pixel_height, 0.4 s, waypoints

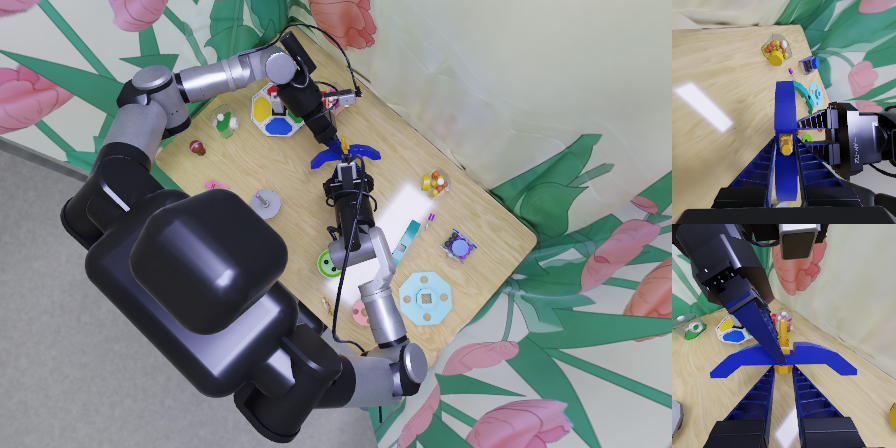R 28 1096 306, -12 48 87, 99 -3 15, 26. L 23 1084 324, 59 60 -53, 8 -70 -70, 28. Camera 1235, 0 99 13, 100 0 0

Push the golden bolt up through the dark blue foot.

R345159145502500500474 L344153151500500500472
